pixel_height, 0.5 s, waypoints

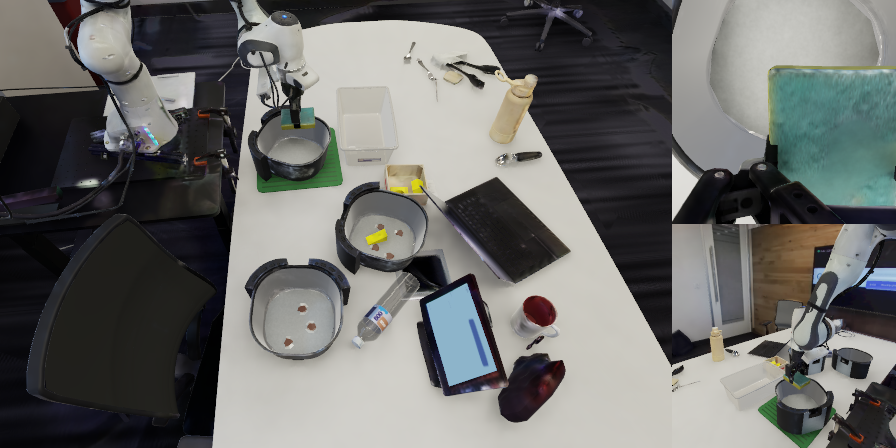R -130 936 1036, 1 100 0, -4 0 100, 71. Camera 1120, 0 83 55, 100 0 0

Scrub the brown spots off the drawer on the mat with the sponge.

R361113162500499501460
